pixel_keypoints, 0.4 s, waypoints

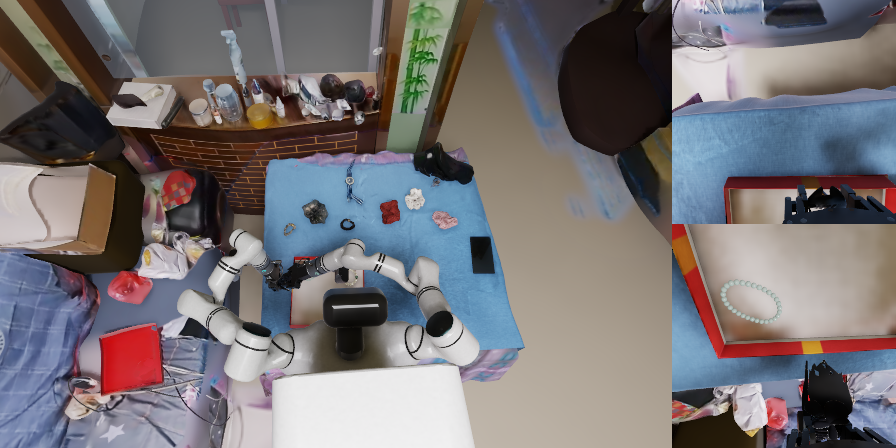R -171 194 1321, -70 34 63, -1 87 -49, 31. L -204 203 1335, 17 48 86, 3 -88 48, 42. Camera 1395, -2 -46 -89

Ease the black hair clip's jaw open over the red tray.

R476573520452581511452589523 L434570517444584509443592524
